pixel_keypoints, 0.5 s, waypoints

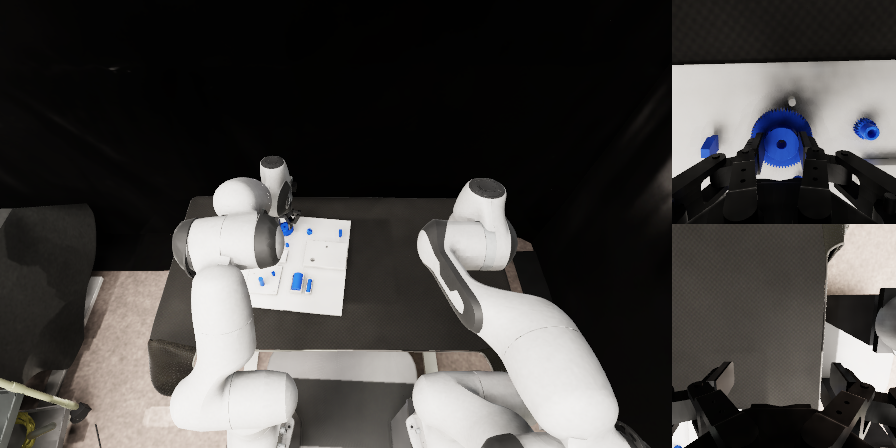R 292 124 1004, -1 60 80, -1 80 -60, 85. L -190 3 1402, 0 57 82, 99 8 -6, 31. Camera 1202, 0 -57 -82

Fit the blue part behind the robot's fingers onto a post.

L445473504452503505446502504
